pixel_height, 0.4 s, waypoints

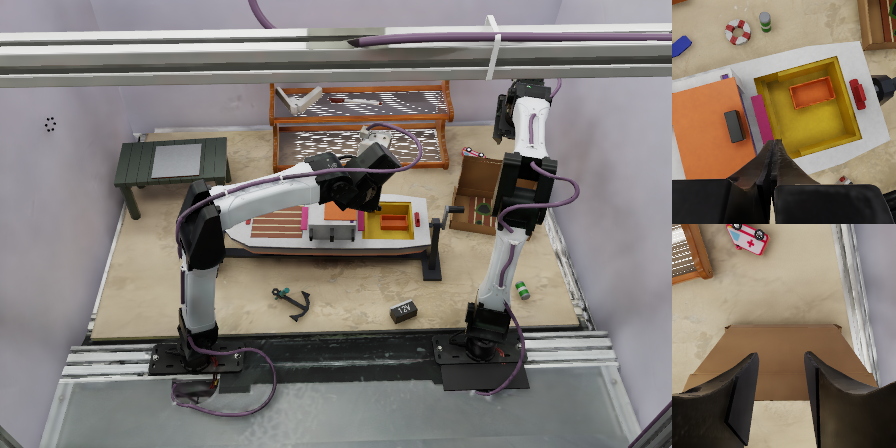R 420 956 1111, 11 78 62, 98 1 -19, 40. L 68 933 889, 22 62 76, 96 -1 -28, 0. Camera 1172, 0 75 66, 100 0 0

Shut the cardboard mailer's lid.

R505146181493502500499 L368198239
